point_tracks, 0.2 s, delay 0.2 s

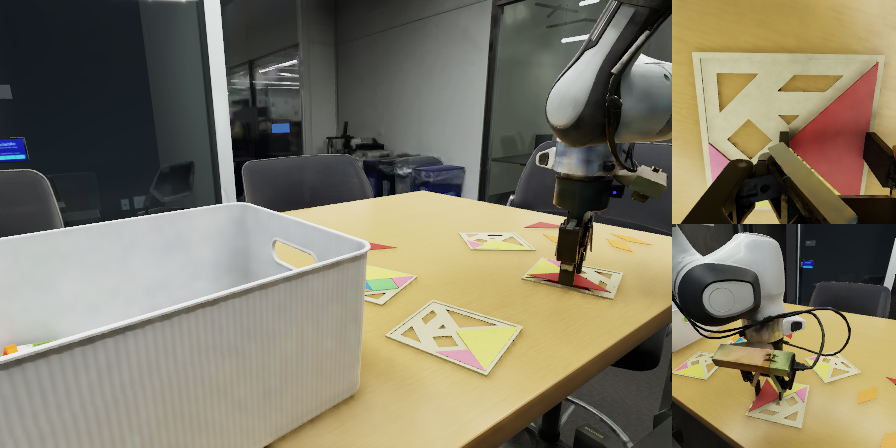R 392 83 660, 2 97 25, -64 21 -74, 59. Camera 273, -2 -97 -26
0: (580.4, 203.5, 0.630)
1: (575.4, 267.1, 0.689)
2: (565.6, 281.2, 0.631)

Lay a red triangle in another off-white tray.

0: (579.8, 203.9, 0.630)
1: (572.7, 270.4, 0.677)
2: (567.2, 278.2, 0.644)
